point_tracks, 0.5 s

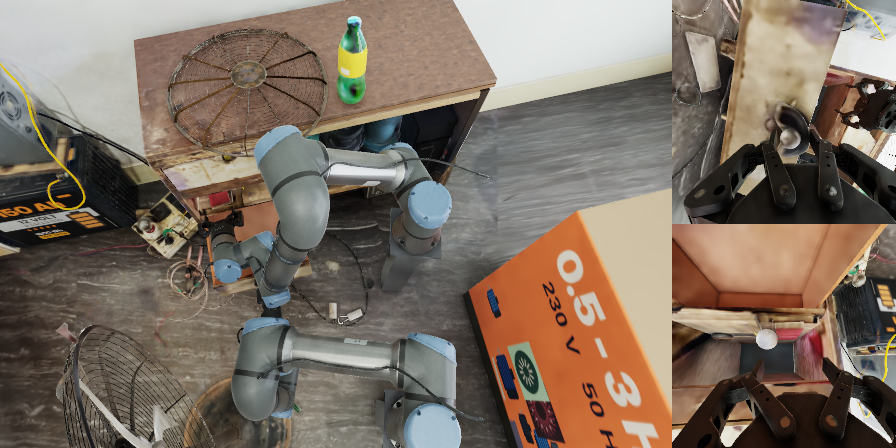R -405 -42 1338, -31 -58 75, -94 32 -13, 88. L -256 213 1397, -26 -84 48, -29 -40 -87, 52. Camera 1499, 0 -39 -92
0: (222.5, 232.8, 1.248)
1: (234.7, 207.1, 1.345)
2: (204.4, 216.9, 1.331)
10: (271.3, 314.3, 1.340)
11: (260.8, 280.0, 1.365)
12: (269.8, 285.4, 1.428)

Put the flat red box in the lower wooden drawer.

0: (222.1, 230.7, 1.271)
1: (233.9, 205.3, 1.367)
2: (204.3, 214.9, 1.353)
10: (271.2, 314.2, 1.339)
11: (261.8, 280.6, 1.373)
12: (268.8, 284.8, 1.421)
